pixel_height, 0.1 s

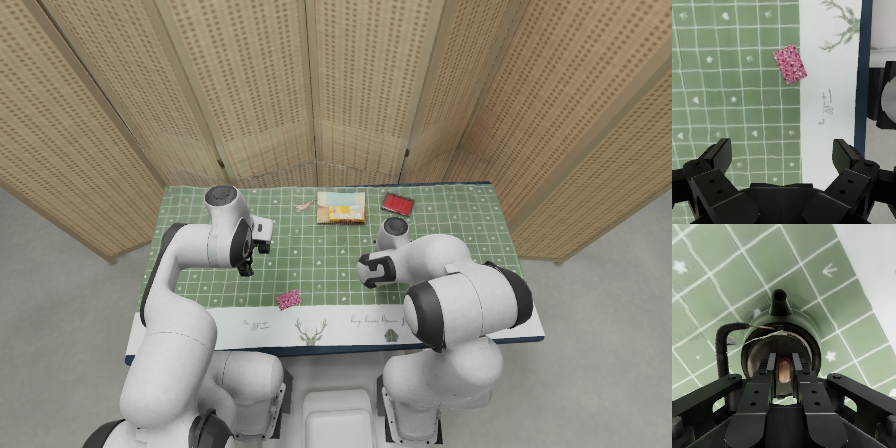R 173 1173 485, 0 100 3, -51 3 -86, 11. L -247 944 417, 0 100 -2, -1 -2 -100, 85. Camera 1261, 0 87 49, 100 0 0

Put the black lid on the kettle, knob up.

R381273066491501499489
